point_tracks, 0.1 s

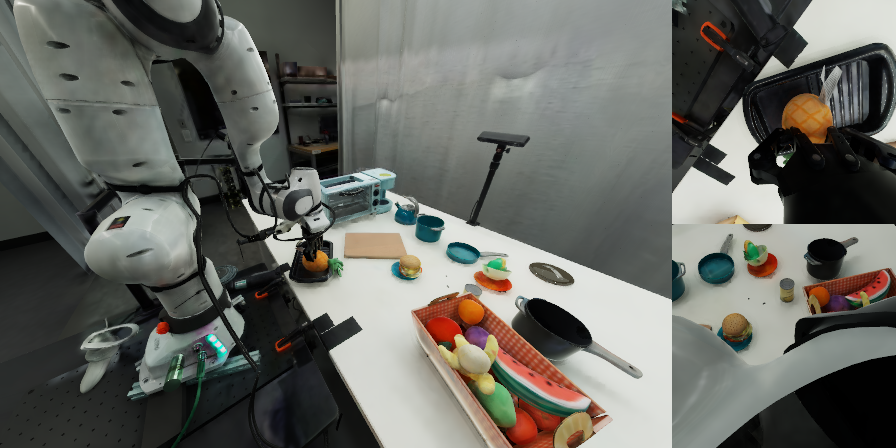R -75 136 762, 5 87 49, 27 -48 83, 37. Camera 527, -5 -87 -49
0: (312.6, 233.1, 0.703)
1: (313.3, 265.1, 0.738)
2: (318.7, 255.4, 0.785)

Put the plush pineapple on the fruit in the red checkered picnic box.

0: (311.5, 228.6, 0.694)
1: (313.9, 258.0, 0.744)
2: (315.9, 254.6, 0.761)
